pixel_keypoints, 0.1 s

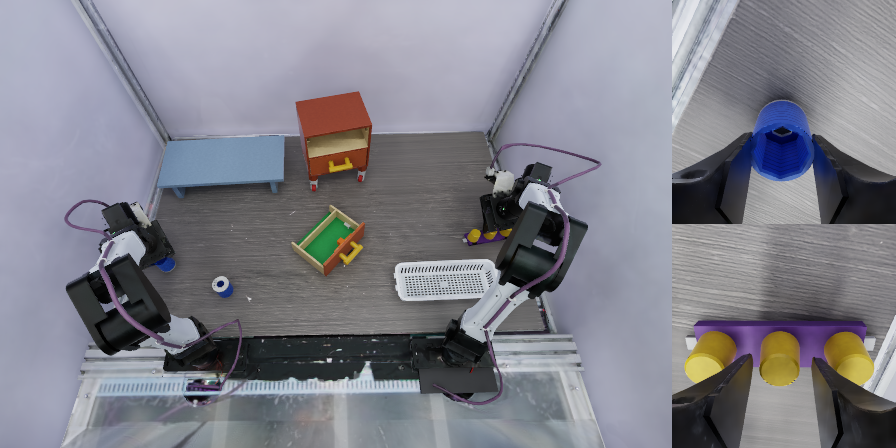R 450 8 1010, -5 14 99, 98 -18 8, 41. L -486 90 973, -26 8 96, 84 -47 27, 43. Camera 929, -1 -51 -86

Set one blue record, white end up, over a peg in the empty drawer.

R677498513646510511663505511 L315549500329546494322551506
